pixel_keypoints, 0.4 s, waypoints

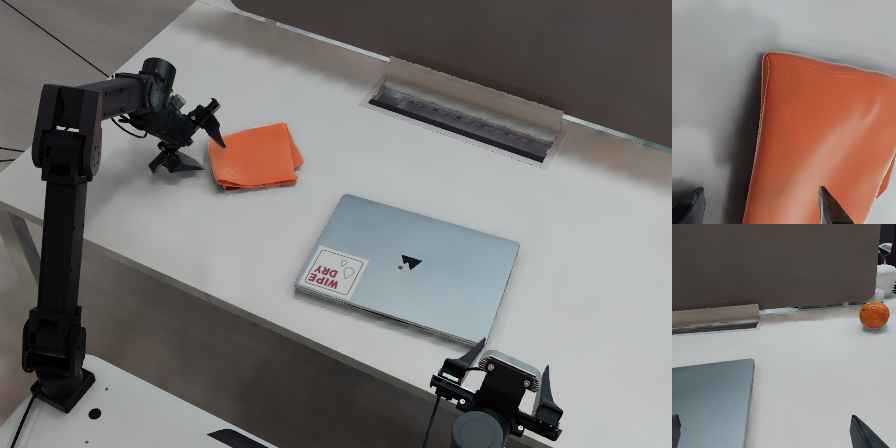R 234 182 1177, 43 -66 62, 90 39 -21, 88. L -234 -129 1654, 50 36 78, 72 -68 -14, 57. Camera 1157, 0 -68 -74

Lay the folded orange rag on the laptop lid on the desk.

L336359505390383505362422504
